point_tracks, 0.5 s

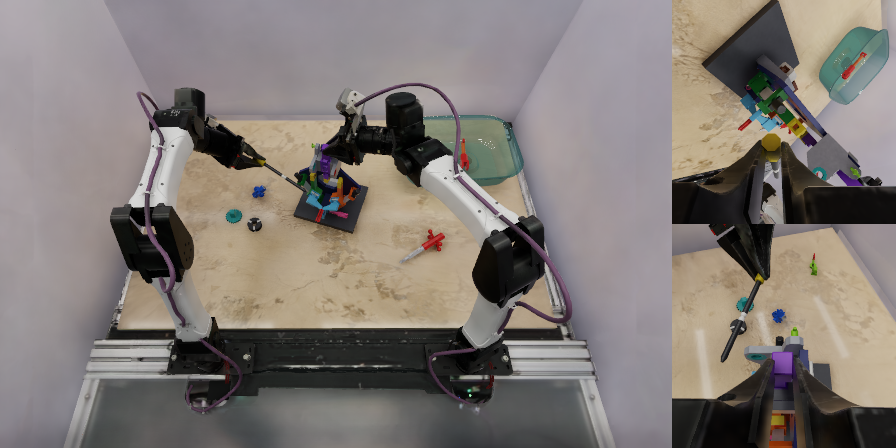R -17 -173 851, -92 -15 36, 31 -85 43, 16. L -193 -157 929, 52 5 85, 49 -83 -25, 13. Camera 954, 0 -48 -87
0: (379.5, 151.8, 0.808)
1: (325.7, 153.5, 0.843)
2: (330.8, 141.2, 0.859)
10: (219.3, 149.1, 0.827)
11: (260.5, 154.1, 0.925)
12: (254.6, 165.8, 0.933)

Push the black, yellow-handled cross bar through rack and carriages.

0: (378.8, 152.2, 0.809)
1: (326.4, 151.2, 0.849)
2: (329.2, 144.5, 0.857)
10: (216.3, 145.7, 0.867)
11: (250.0, 153.6, 0.975)
12: (247.9, 161.1, 0.976)
